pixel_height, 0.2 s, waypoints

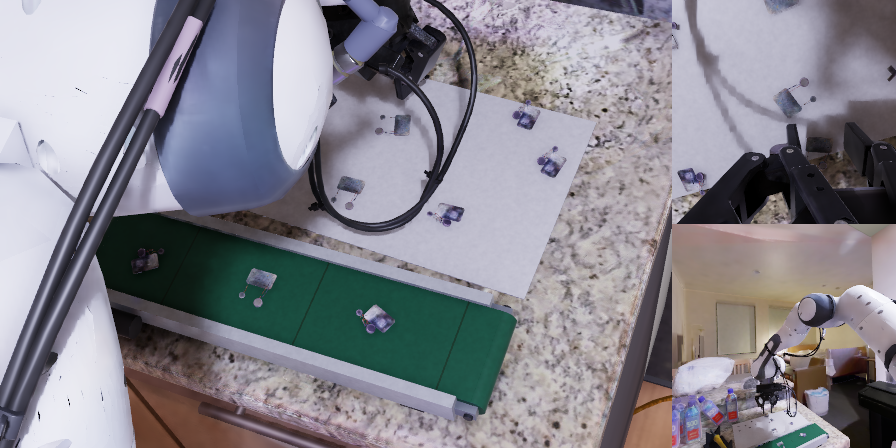R -83 814 669, 0 100 1, -76 0 65, 39. Camera 863, -14 84 52, 99 16 0

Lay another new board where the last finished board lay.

R399068032499509499499
